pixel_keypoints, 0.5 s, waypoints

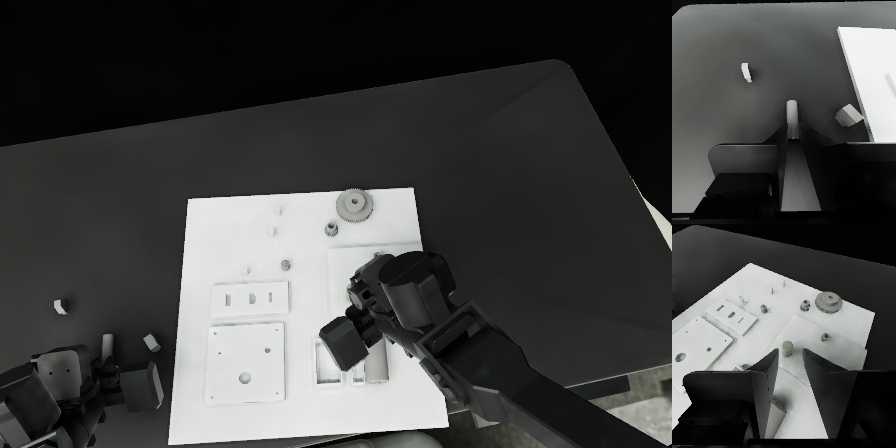R 39 97 710, -42 -19 89, 81 -52 27, 28. L -332 199 724, -12 -32 94, 99 -14 8, 10. Camera 758, 0 -45 -89

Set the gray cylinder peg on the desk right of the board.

R559642558504612551527587548 L237797502276709501262712503
